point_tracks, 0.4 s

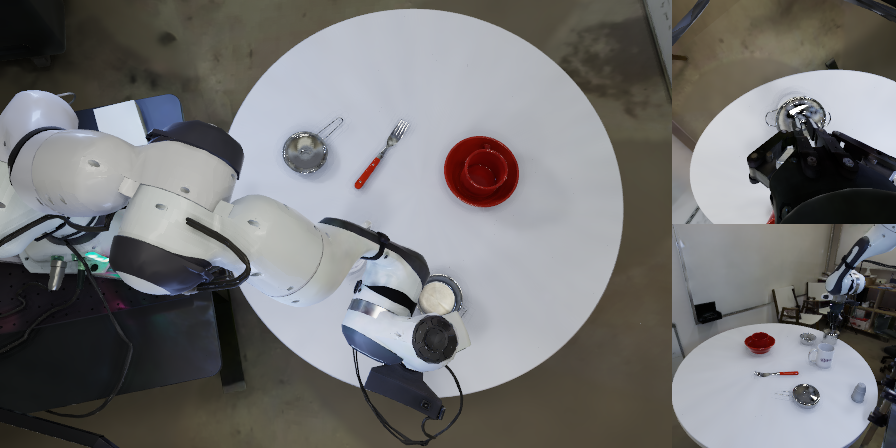R 135 251 1299, -3 25 97, -92 -39 7, 17. Camera 1415, 0 -25 -97
0: (413.2, 347.4, 1.183)
1: (413.1, 355.4, 1.297)
2: (395.6, 347.7, 1.300)

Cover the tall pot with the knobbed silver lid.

0: (414.1, 347.5, 1.184)
1: (419.9, 357.3, 1.298)
2: (394.3, 346.1, 1.303)
